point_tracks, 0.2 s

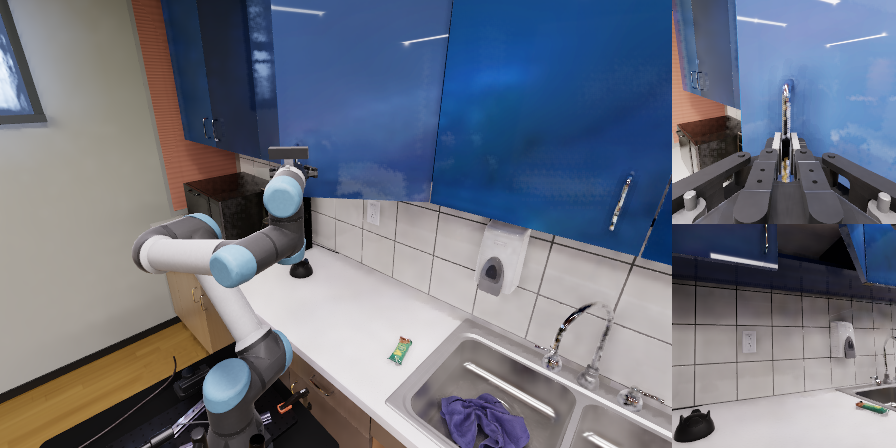R -112 -159 917, -2 -38 93, 100 -1 1, 7. Camera 872, 0 -92 -38
0: (291.5, 177.9, 0.806)
1: (291.3, 167.3, 0.917)
2: (301.0, 167.2, 0.917)

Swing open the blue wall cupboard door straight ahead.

0: (292.4, 180.3, 0.784)
1: (291.7, 168.9, 0.894)
2: (299.0, 168.8, 0.895)
